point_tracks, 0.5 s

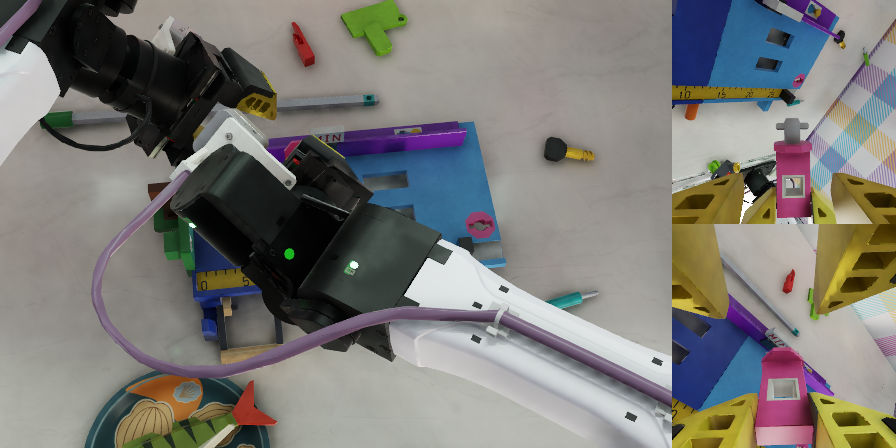R -31 -43 719, -6 -46 89, 63 -71 -32, 24. L -76 -81 728, 68 28 68, 62 -71 -33, 44. Camera 859, 4 -41 -91
0: (303.1, 239.8, 0.612)
1: (284.1, 192.0, 0.726)
2: (315.2, 155.0, 0.711)
10: (132.1, 75.7, 0.647)
11: (270.2, 103.7, 0.718)
12: (227.0, 158.1, 0.739)

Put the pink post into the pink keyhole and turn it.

0: (410.0, 239.9, 0.621)
1: (388.6, 195.3, 0.736)
2: (404.1, 179.0, 0.730)
10: (132.1, 75.7, 0.647)
11: (270.6, 103.2, 0.718)
12: (226.7, 158.5, 0.739)
